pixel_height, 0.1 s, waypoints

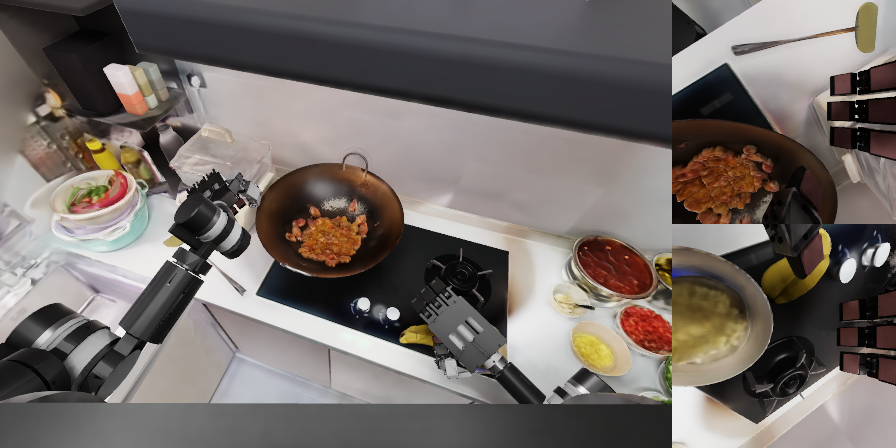R 271 844 317, -75 64 17, 15 -9 99, 73, tips -27 90 163, -12 165 190, -17 189 166, -15 209 138. L -261 704 622, 50 24 83, 69 -69 -22, 62, tips -23 -98 158, -19 -162 173, -27 -182 148, -26 -201 120. Base. Camera 937, 0 79 62, 100 0 0

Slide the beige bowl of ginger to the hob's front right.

R437325094500500501499t501500500i501501501m501501501 L247206234500501499499t500500500i500500500m500500500r500500500 B500500500
